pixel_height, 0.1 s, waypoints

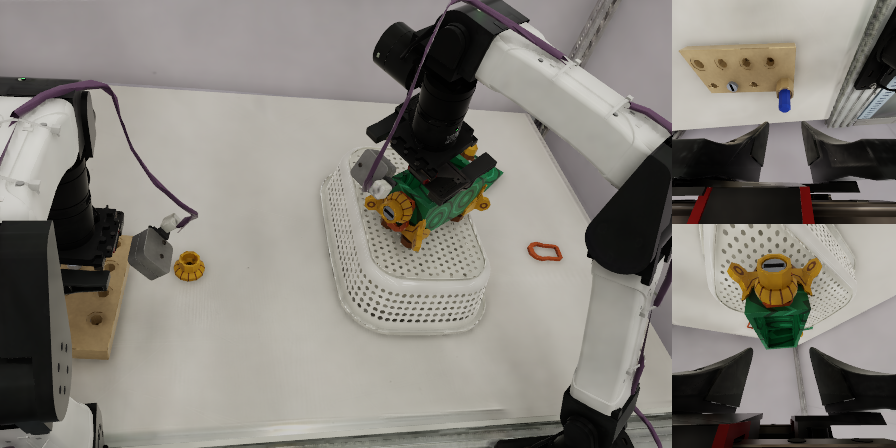R 245 510 637, 14 96 23, -65 -8 75, 91. L -227 598 428, -1 100 -1, 7 -1 -100, 53. Camera 731, 14 71 69, 98 -19 0

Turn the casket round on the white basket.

R434172195501499499501 L042281132499500500499
